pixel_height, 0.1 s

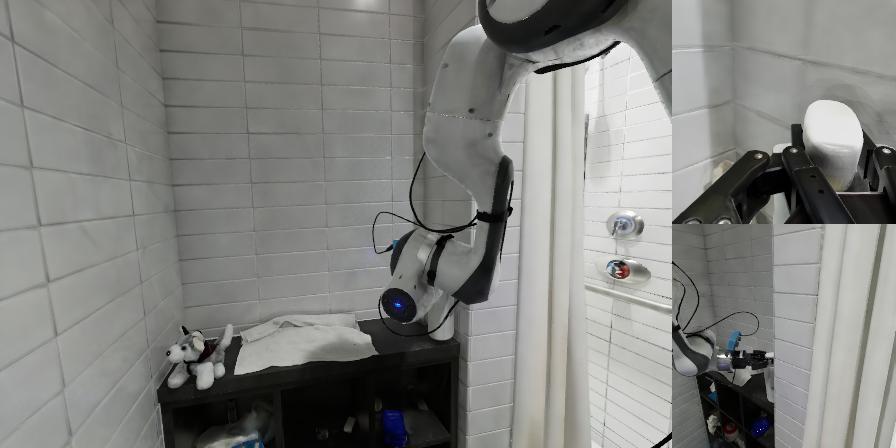R 295 214 756, 55 2 83, 83 -3 -55, 38. Camera 721, 0 10 100, 100 3 0

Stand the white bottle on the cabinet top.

R437264516506500500463
